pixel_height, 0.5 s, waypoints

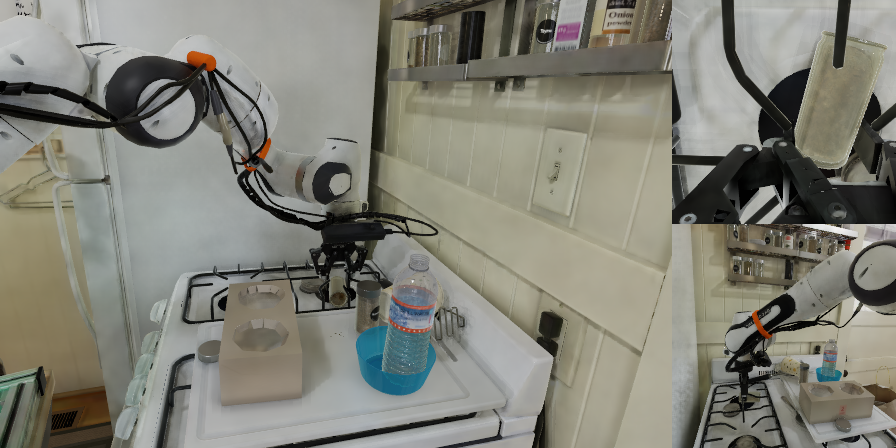R 20 452 895, 0 100 0, -97 0 -24, 46. Camera 482, 1 32 95, 100 -4 0

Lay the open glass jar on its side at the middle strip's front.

R340281032500484501460
